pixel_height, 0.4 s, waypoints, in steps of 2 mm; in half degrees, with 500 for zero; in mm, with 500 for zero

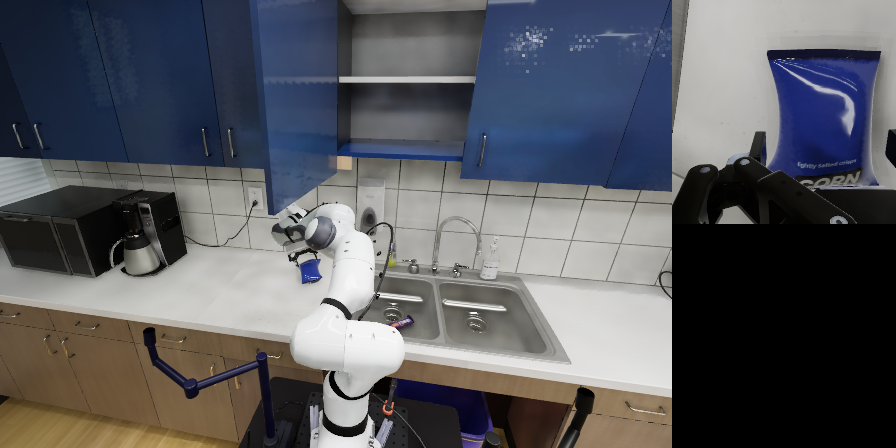R -133 785 1342, 25 95 18, -94 28 -18, 88. Camera 1069, 0 40 92, 100 0 0

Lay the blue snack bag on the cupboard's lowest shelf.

R310271114501499502500
